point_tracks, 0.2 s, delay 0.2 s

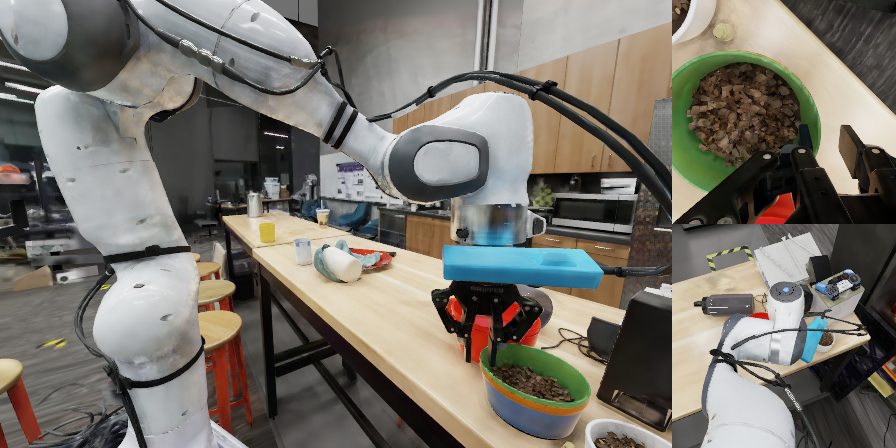R 205 185 384, 3 99 15, -95 -2 31, 27. Camera 320, -3 -99 -15
0: (483.8, 272.9, 0.366)
1: (498.3, 356.5, 0.377)
2: (461.3, 351.0, 0.391)

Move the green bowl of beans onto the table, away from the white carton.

0: (487.0, 273.3, 0.363)
1: (490.3, 356.0, 0.378)
2: (474.4, 353.7, 0.384)
